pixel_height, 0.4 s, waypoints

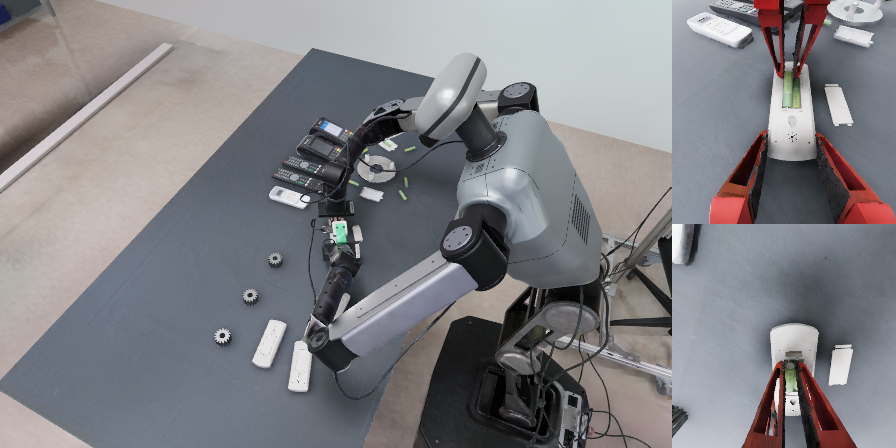R 2 1130 954, -1 100 8, 100 0 8, 9. L 13 1153 881, -7 64 77, 100 0 9, 49. Camera 1167, 0 76 64, 100 0 0

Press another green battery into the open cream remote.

R335224036500501500513 L339248013499500500457
